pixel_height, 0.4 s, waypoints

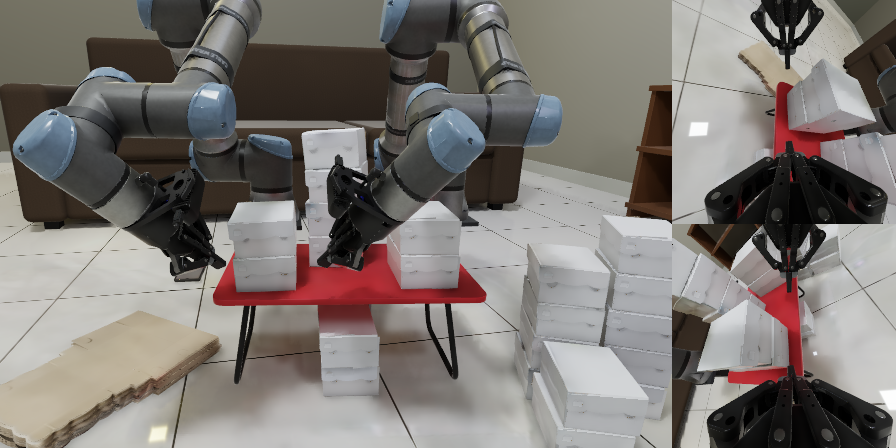R -196 272 684, 50 71 50, 6 55 -83, 0. L -14 270 694, -57 72 40, -6 -52 85, 1. Camera 569, 0 28 96, 100 -1 0

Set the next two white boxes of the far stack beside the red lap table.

R199239331493500499499 L315238332498499501499
